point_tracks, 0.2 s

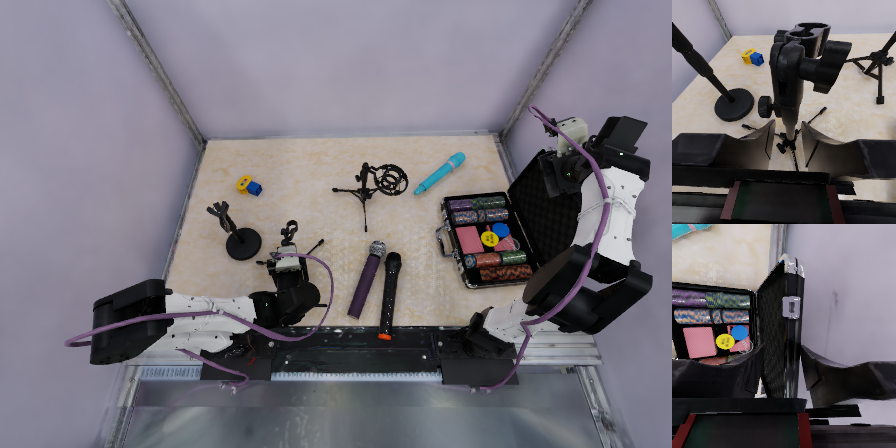R 562 -102 747, 27 -17 95, 90 -29 -32, 56. L -129 94 836, -12 -76 63, 99 -10 6, 45. Camera 862, -4 -49 -87
0: (586.9, 185.4, 0.634)
1: (545.0, 187.8, 0.759)
2: (579.7, 177.7, 0.735)
10: (290.7, 297.5, 0.760)
11: (301.4, 256.6, 0.838)
12: (278.1, 259.1, 0.834)

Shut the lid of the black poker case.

0: (559.8, 190.2, 0.643)
1: (525.5, 190.8, 0.768)
2: (559.0, 180.6, 0.741)
10: (292.4, 296.9, 0.762)
11: (303.4, 256.0, 0.839)
12: (280.6, 258.6, 0.837)
